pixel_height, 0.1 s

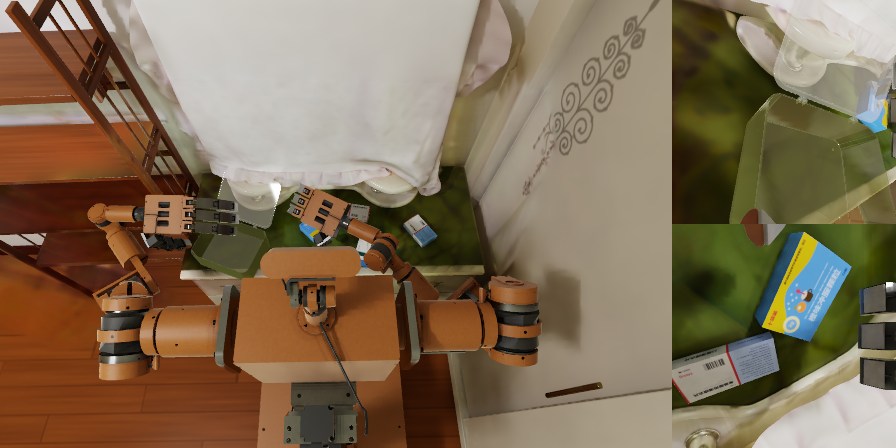R -71 1183 647, 29 94 16, 14 12 -98, 91, tips -131 -38 143, -196 -142 126, -174 -174 123, -147 -198 111. L -480 1130 595, -1 96 28, 73 -19 66, 121, tips -131 38 143, -217 178 106, -191 209 105, -161 232 94. Camera 1270, -1 87 48, 100 2 0

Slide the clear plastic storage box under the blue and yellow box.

R323221088515489482499t500500500i500500500m501501500r500500500 L198234138500500500500i500500500m501499501r501499501
